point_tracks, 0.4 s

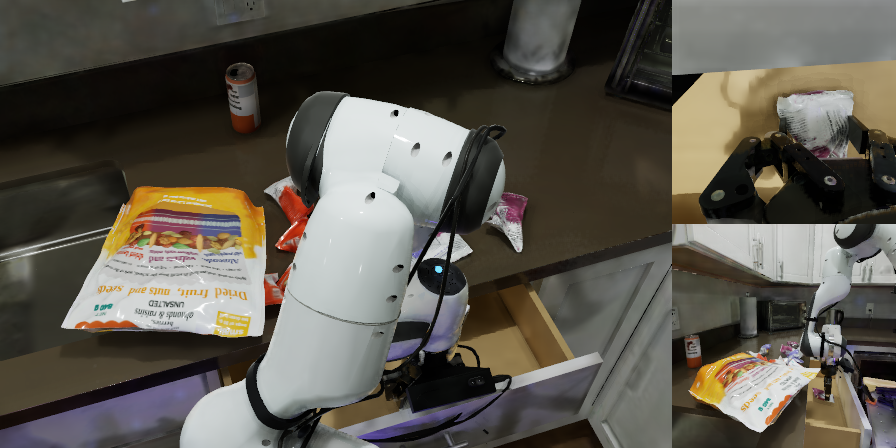R 140 298 1325, -2 66 75, -96 19 -19, 63. Camera 1047, 0 -65 -76
0: (424.7, 360.6, 1.235)
1: (440.0, 391.9, 1.333)
2: (394.4, 402.9, 1.317)

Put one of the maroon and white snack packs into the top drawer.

0: (424.8, 361.1, 1.229)
1: (431.0, 393.9, 1.324)
2: (407.4, 400.8, 1.316)
